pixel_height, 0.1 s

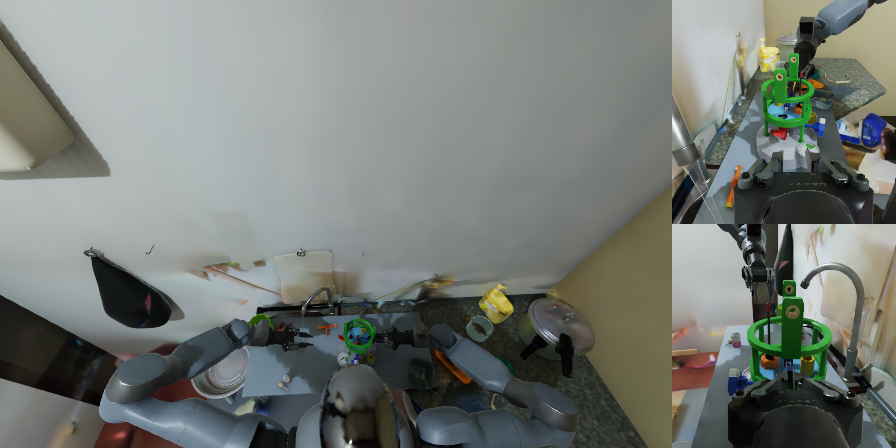R 139 1134 420, -92 38 13, 14 0 99, 8. L -110 1092 396, 86 50 9, 11 -1 -99, 29. Camera 1313, 0 72 70, 100 1 0

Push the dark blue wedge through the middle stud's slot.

R369339178499500498492 L311341221500500500501
